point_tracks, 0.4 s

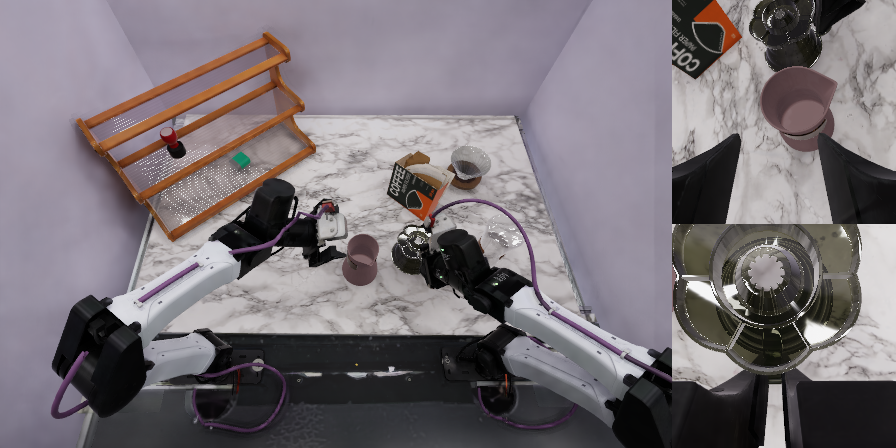R 216 106 853, -28 -21 94, 93 -31 21, 12. L 11 34 762, 90 6 43, 9 95 -30, 64. Camera 852, 0 -49 -87
0: (454.8, 286.2, 0.741)
1: (419.5, 269.8, 0.850)
2: (430.9, 265.4, 0.856)
10: (287.7, 237.5, 0.710)
11: (342.7, 258.6, 0.749)
12: (339.2, 221.3, 0.774)

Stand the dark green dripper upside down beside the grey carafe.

0: (450.7, 287.4, 0.759)
1: (420.2, 268.5, 0.870)
2: (427.4, 265.7, 0.873)
10: (288.2, 237.0, 0.716)
11: (343.0, 260.8, 0.747)
12: (339.1, 225.4, 0.785)
